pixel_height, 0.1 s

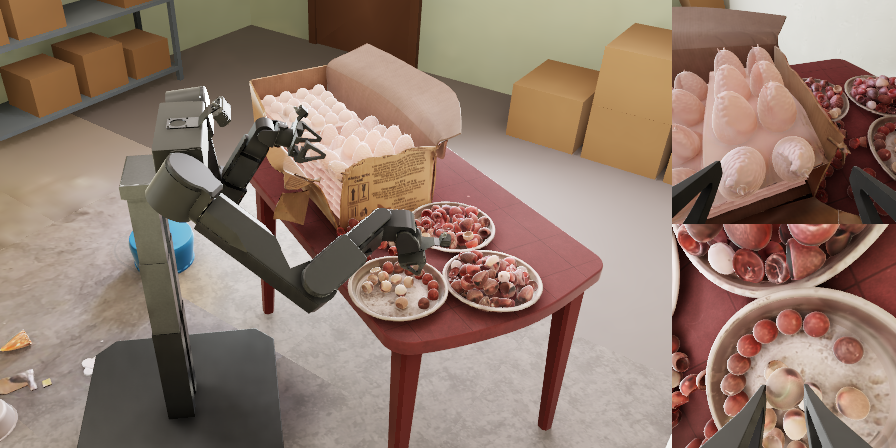R 213 1126 1445, 27 93 23, -1 25 -97, 28. L -48 953 1791, 92 37 13, 14 1 -99, 99. Camera 1217, 0 56 83, 100 0 0

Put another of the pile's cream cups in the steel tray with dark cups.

R416276065501500504495
